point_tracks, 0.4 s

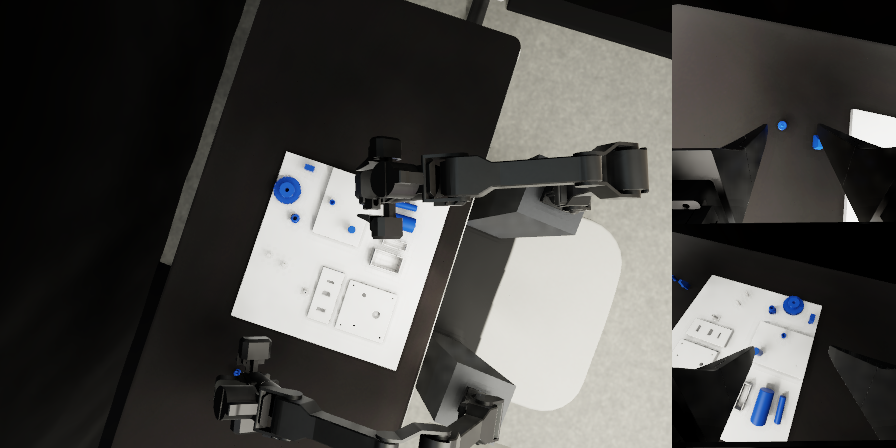R 51 -62 1044, -60 4 80, -1 -100 4, 86. L -204 315 1124, -52 -5 85, 10 -99 1, 57. Camera 1196, 0 -4 -100
0: (405.6, 185.8, 0.948)
1: (362.9, 219.1, 1.041)
2: (362.0, 165.0, 1.046)
10: (261.6, 392.3, 1.022)
11: (240.7, 356.1, 1.124)
12: (236.8, 392.6, 1.124)

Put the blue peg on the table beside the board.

0: (387.2, 222.3, 1.004)
1: (356.8, 255.1, 1.103)
2: (347.9, 204.6, 1.108)
10: (261.6, 392.3, 1.022)
11: (240.6, 356.0, 1.124)
12: (236.8, 392.7, 1.124)
